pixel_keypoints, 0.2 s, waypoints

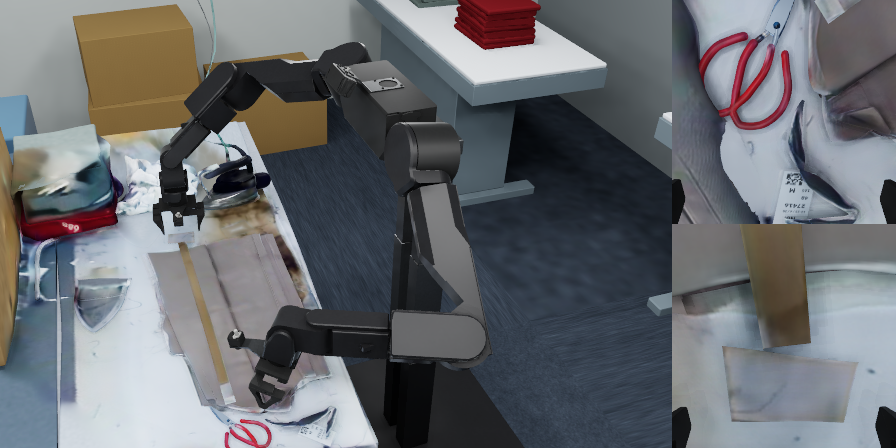R -442 13 2077, 0 82 57, -98 12 -17, 94. L -128 321 1450, -23 76 60, 25 -55 79, 99. Base. Camera 1219, 0 -83 -56

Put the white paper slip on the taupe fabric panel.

R341455502367504503324511502 L448680500446708500426773500 B500500500
